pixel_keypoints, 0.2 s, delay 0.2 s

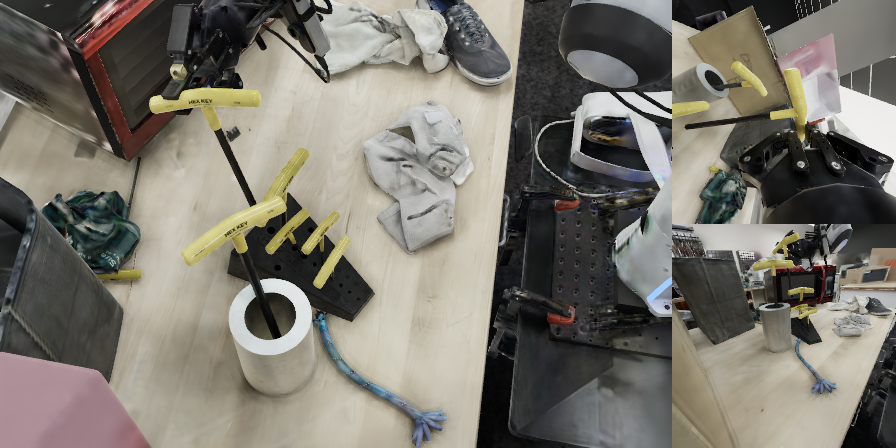R -176 -143 883, -36 81 -46, -34 -57 -75, 20. Camera 1026, -1 -51 -86

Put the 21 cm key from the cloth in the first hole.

R388243543349354531341337549
